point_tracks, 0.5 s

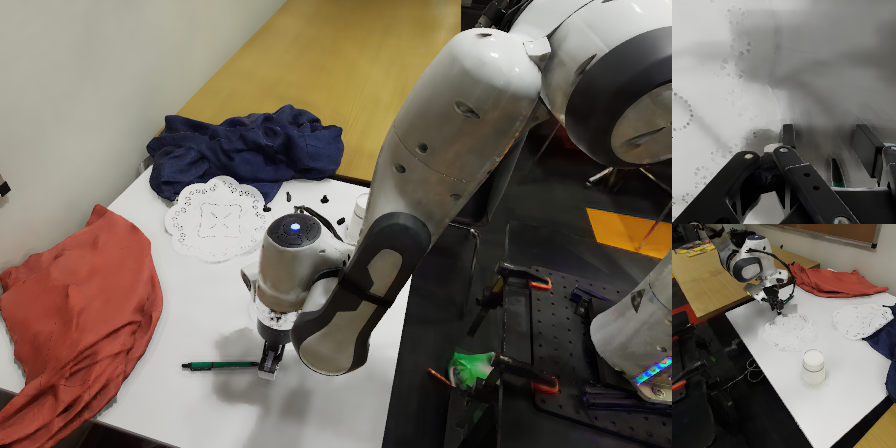R -115 251 796, -18 71 68, -17 66 -73, 49. Camera 747, 9 -72 -68
0: (279.6, 324.1, 0.714)
1: (278.7, 344.0, 0.821)
2: (268.5, 377.2, 0.771)

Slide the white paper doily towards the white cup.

0: (279.9, 323.0, 0.716)
1: (279.0, 343.1, 0.822)
2: (268.8, 375.9, 0.772)
